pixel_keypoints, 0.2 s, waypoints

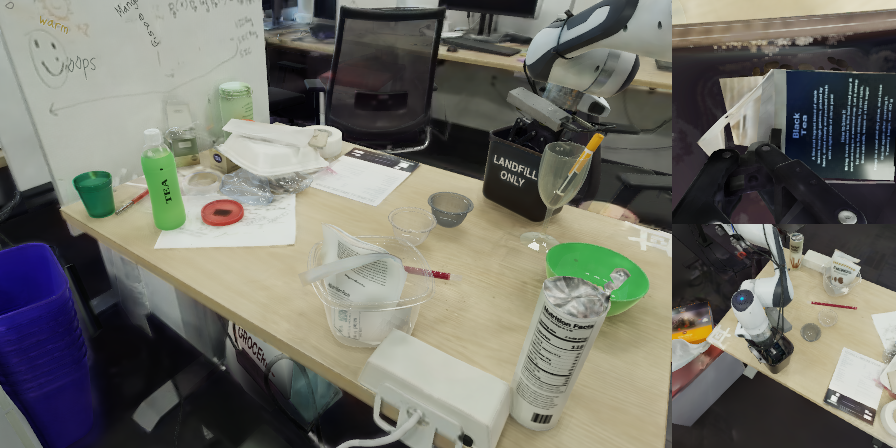R 431 -124 1029, -23 76 60, -46 -63 63, 74. Camera 522, 2 -85 -53

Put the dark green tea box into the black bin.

R712350500702440496669402504
